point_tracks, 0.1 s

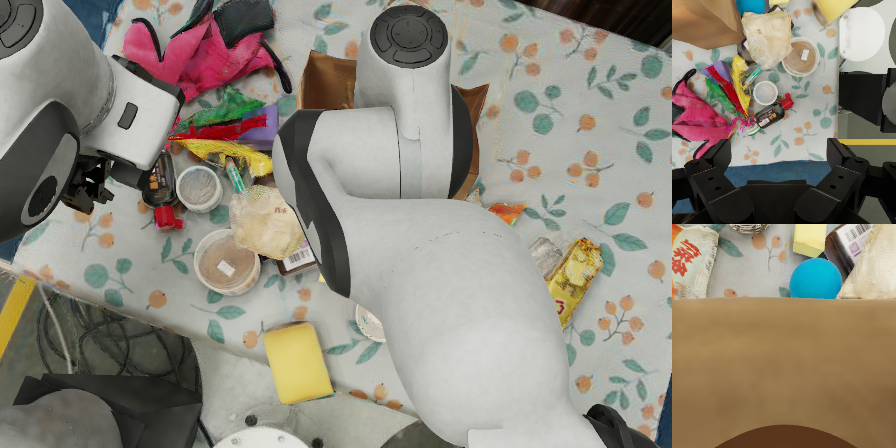R 61 -87 1053, -1 24 97, -98 -19 4, 70. L -217 -72 847, 1 18 98, -37 91 -17, 85. Camera 1125, 0 -19 -98
0: (391.7, 120.3, 0.936)
1: (419.8, 161.5, 1.051)
2: (349.6, 147.9, 1.055)
10: (86.5, 115.9, 0.729)
11: (100.3, 199.6, 0.838)
12: (143.3, 106.6, 0.856)

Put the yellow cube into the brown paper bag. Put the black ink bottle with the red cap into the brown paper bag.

0: (391.9, 119.6, 0.934)
1: (420.1, 160.9, 1.049)
2: (349.7, 147.3, 1.052)
